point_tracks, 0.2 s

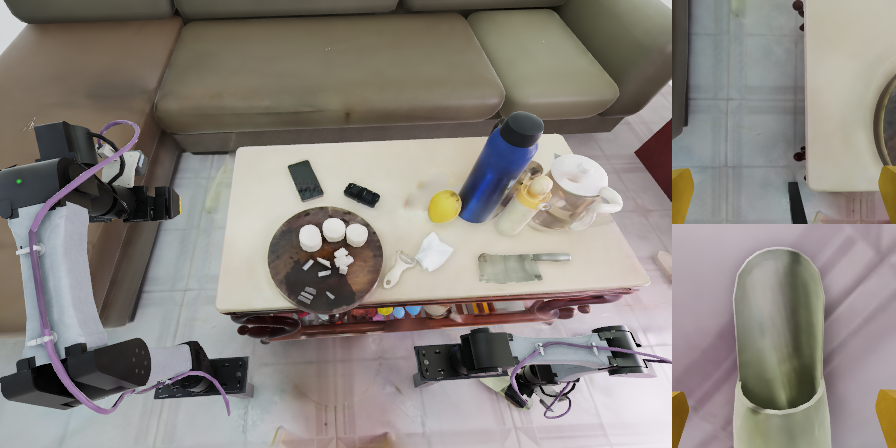R 614 541 1063, 13 64 76, -70 60 -38, 93. L -380 -33 641, -2 5 100, 100 -6 2, 93. Camera 1290, 0 -53 -85
0: (532.3, 376.3, 0.972)
1: (528.3, 372.9, 1.085)
2: (512.1, 400.1, 1.041)
10: (104.7, 199.9, 0.522)
11: (175.1, 206.0, 0.643)
12: (118.3, 209.2, 0.640)

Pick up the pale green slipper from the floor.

0: (532.2, 377.4, 0.980)
1: (527.5, 373.8, 1.093)
2: (511.6, 400.8, 1.049)
